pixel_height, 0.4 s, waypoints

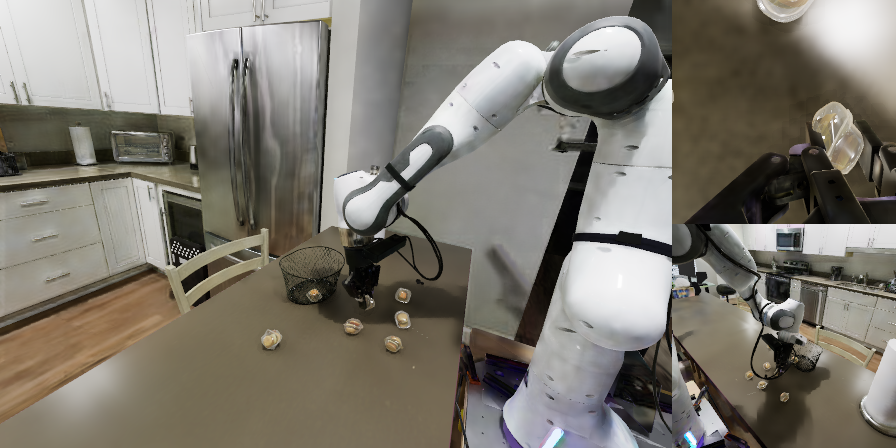R 111 449 650, 21 97 -12, -68 6 -73, 26. Camera 483, 2 33 94, 100 -7 0

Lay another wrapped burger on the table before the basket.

R368304026503500502499
